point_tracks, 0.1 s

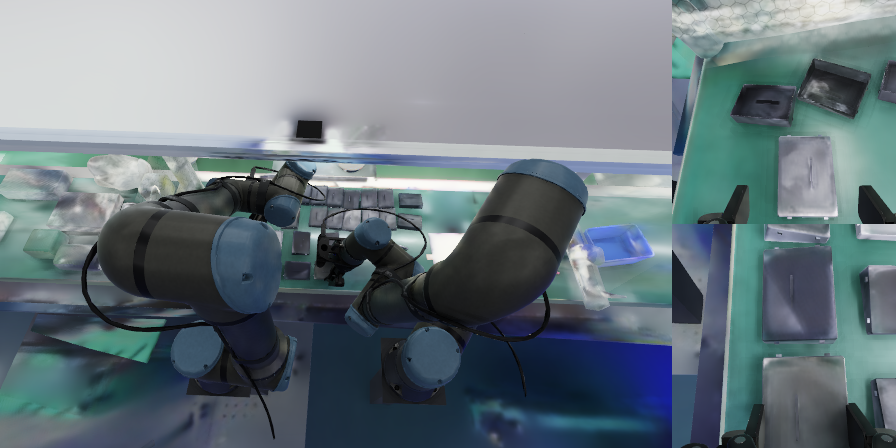R -22 139 1072, -38 38 85, 3 -91 42, 54. L -259 13 1072, -59 50 64, 4 -77 64, 75. Camera 1023, 1 -49 -87
0: (344.5, 258.4, 0.970)
1: (328.2, 282.1, 1.056)
2: (329.2, 258.5, 1.087)
10: (268.7, 207.2, 0.996)
11: (253.0, 216.4, 1.102)
12: (247.0, 240.7, 1.042)

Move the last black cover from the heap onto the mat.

0: (344.7, 259.2, 0.972)
1: (328.5, 281.6, 1.060)
2: (329.5, 260.5, 1.088)
